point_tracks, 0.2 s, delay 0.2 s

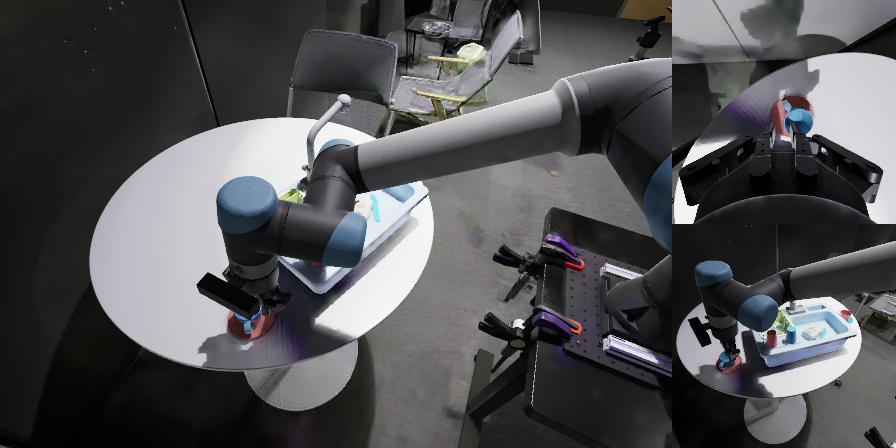R -146 154 637, -12 63 76, -89 -41 20, 24. Camera 658, 0 -67 -74
0: (255.4, 271.2, 0.545)
1: (269.4, 309.3, 0.632)
2: (250.0, 298.9, 0.641)

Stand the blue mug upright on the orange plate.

0: (249.6, 256.2, 0.512)
1: (265.2, 298.8, 0.599)
2: (243.5, 287.2, 0.608)
